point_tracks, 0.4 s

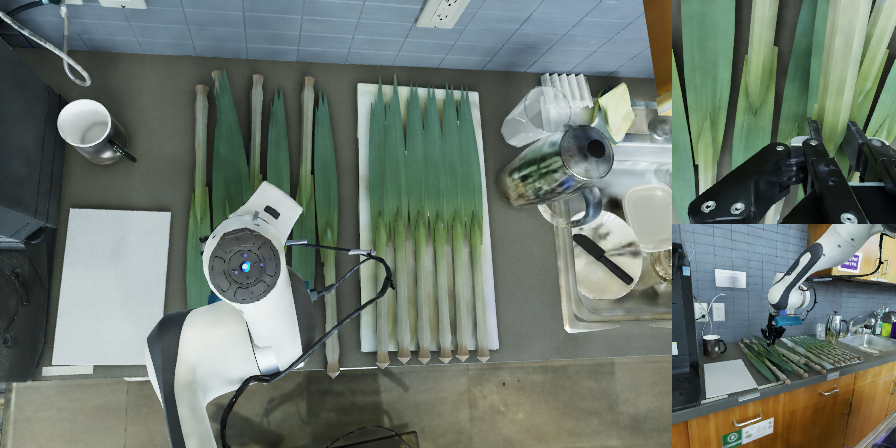R -152 19 775, -19 -7 98, -97 14 -18, 23. Camera 998, 14 -18 -97
0: (244.6, 243.4, 0.658)
1: (257.7, 233.8, 0.779)
2: (231.7, 237.5, 0.771)

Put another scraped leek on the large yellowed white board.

0: (288.4, 241.6, 0.657)
1: (289.1, 233.3, 0.776)
2: (277.1, 234.9, 0.773)
